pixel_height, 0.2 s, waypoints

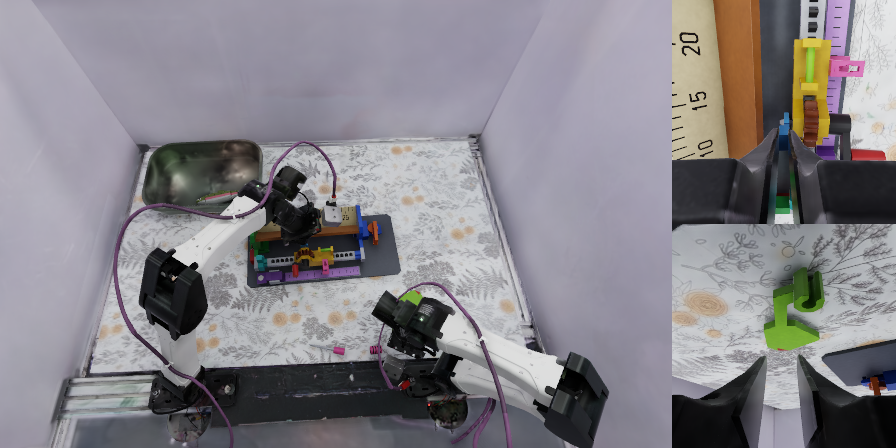R 192 899 226, 6 98 17, -92 -1 39, 27. L -75 849 420, 50 87 5, 11 -1 -99, 7. Camera 966, 1 88 48, 100 -1 0

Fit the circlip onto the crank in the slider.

R411319067500500500501 L305240119501501500493
